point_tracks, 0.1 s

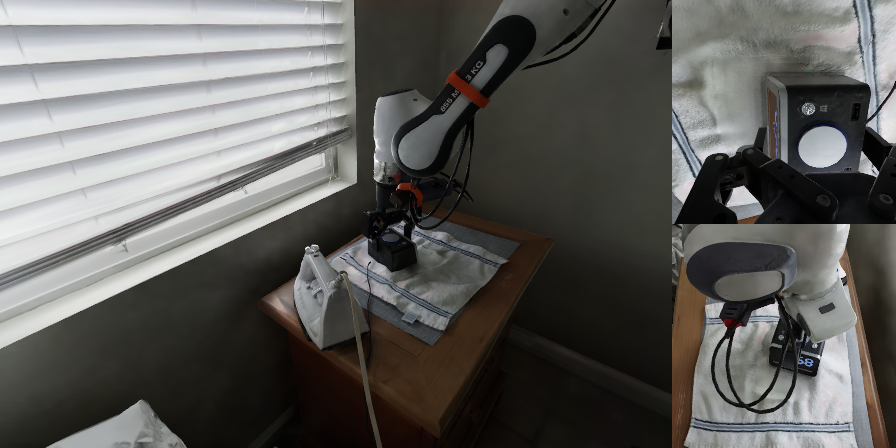R 132 50 798, 4 88 47, -88 25 -39, 87. Camera 479, -5 -88 -47
0: (393.6, 198.9, 0.742)
1: (409.8, 239.2, 0.819)
2: (372.8, 251.8, 0.777)

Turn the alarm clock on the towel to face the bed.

0: (391.7, 200.9, 0.746)
1: (401.6, 242.8, 0.816)
2: (378.4, 250.8, 0.790)
